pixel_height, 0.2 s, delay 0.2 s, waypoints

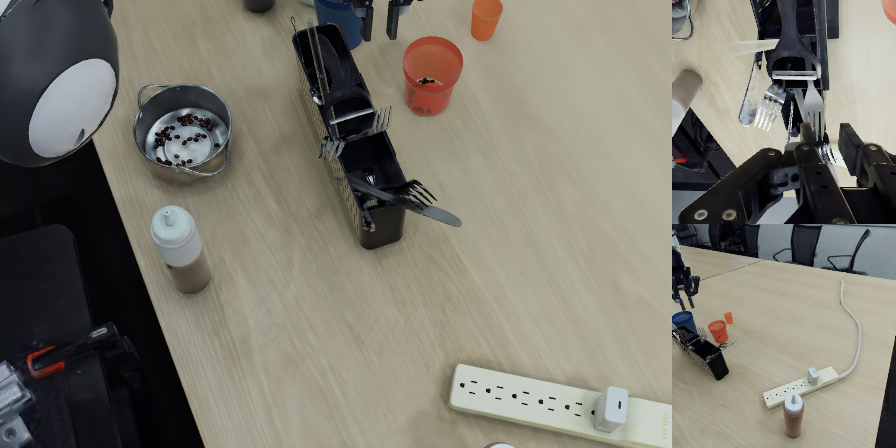R 45 769 584, -4 87 -49, 98 14 15, 24. Camera 998, 0 91 42, 100 0 0

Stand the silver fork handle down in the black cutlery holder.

R379027230500500499501
